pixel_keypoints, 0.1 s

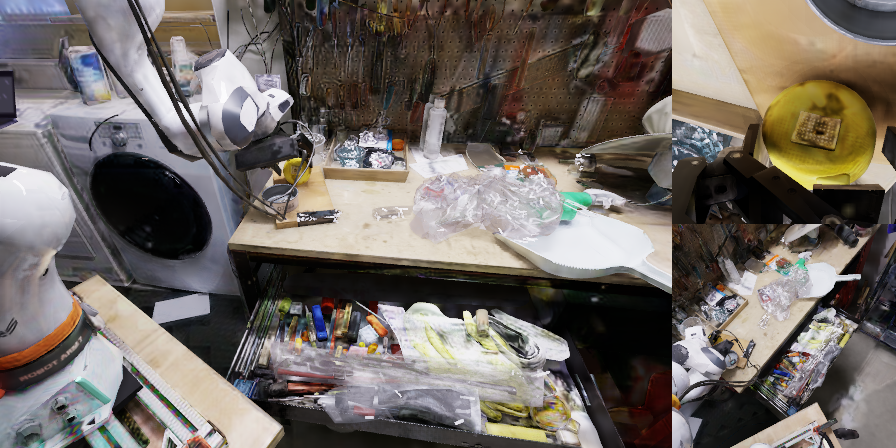R -104 -143 864, 36 44 82, -93 18 31, 87. Camera 453, -2 -80 -59

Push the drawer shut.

R431351454477391457437408462
